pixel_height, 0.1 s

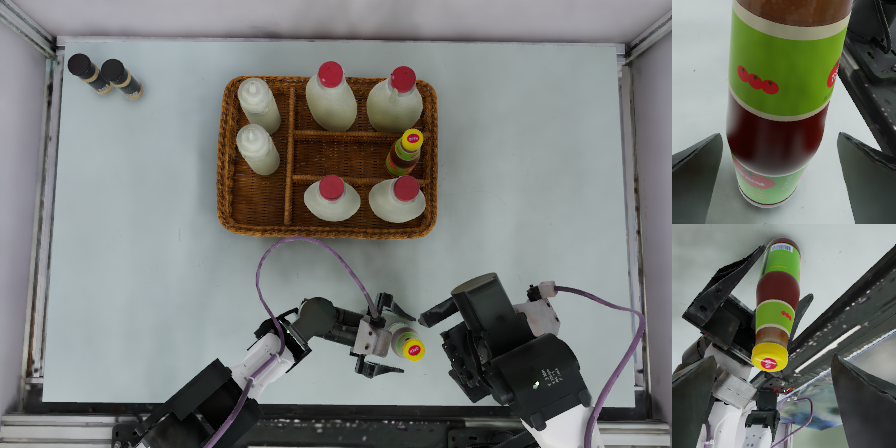R 158 790 -94, -5 100 6, 50 8 -86, 83. L 120 946 -112, 96 9 -27, -26 -11 -96, 84. Camera 1008, 0 99 11, 100 0 0

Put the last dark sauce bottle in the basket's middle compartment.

R472350224507473497502 L409345111508500509501
